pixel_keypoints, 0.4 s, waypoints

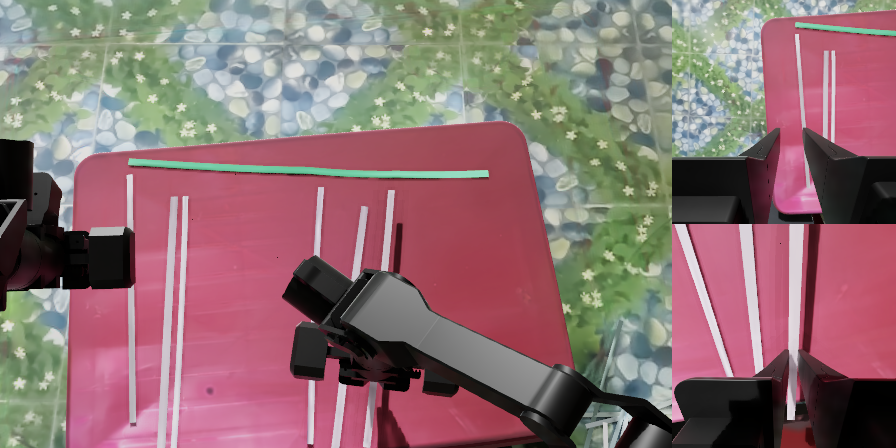R 45 180 923, 2 40 92, 99 11 -6, 6. L -299 43 841, -1 8 100, 100 -3 2, 20. Camera 957, 0 -38 -93

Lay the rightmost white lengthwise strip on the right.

R656672497630709497647710498 L187554500250558500210560500
